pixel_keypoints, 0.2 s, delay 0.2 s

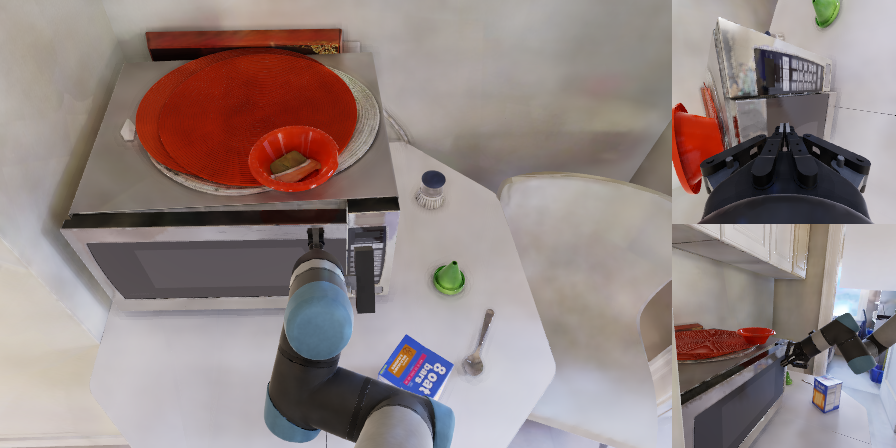R -32 52 813, -5 -20 98, 4 98 20, 1. Camera 912, -1 -62 -78

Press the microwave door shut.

R482570511481532510482546509
